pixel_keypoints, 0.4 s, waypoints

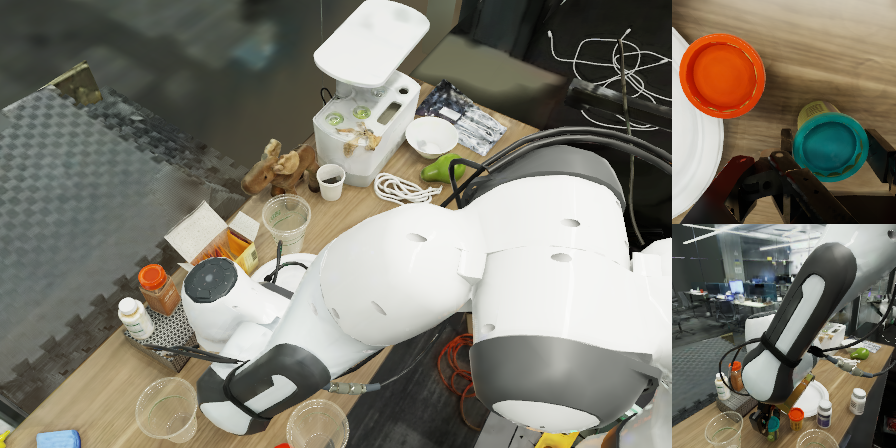R -157 271 957, 0 60 80, -41 73 -55, 50. Camera 978, 0 -59 -80

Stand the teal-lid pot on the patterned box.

R399691500414723489405746512
